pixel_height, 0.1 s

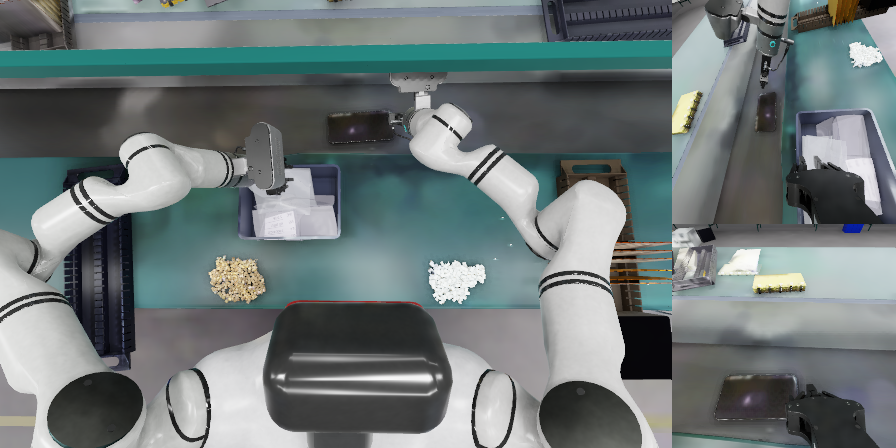R 140 783 352, -3 88 48, 100 -1 7, 0. L -121 712 196, 38 90 21, 6 21 -98, 21. Camera 822, -2 99 12, 100 2 0

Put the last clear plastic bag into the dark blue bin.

L286177115499501501479
